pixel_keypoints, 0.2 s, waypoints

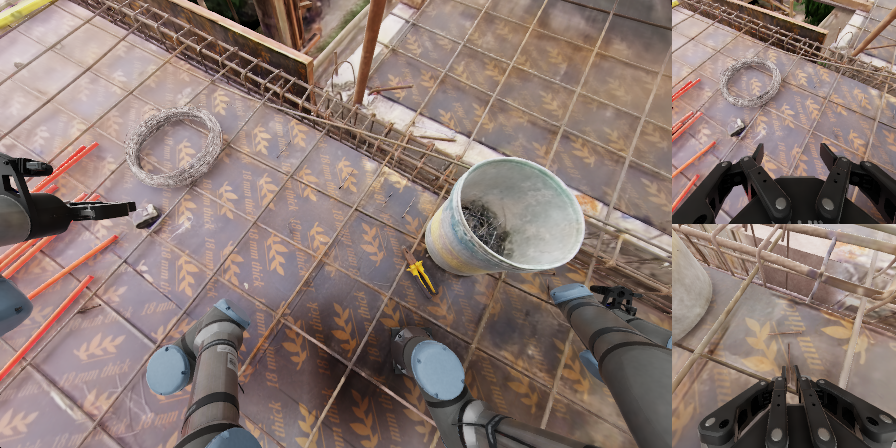R 768 247 786, 8 -11 99, 99 12 -7, 15. L -495 -40 511, 3 -20 98, 100 2 -3, 87. Camera 886, -3 -30 -95

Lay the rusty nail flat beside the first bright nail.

R755626509716600507723602508 L214485500305474500258473500
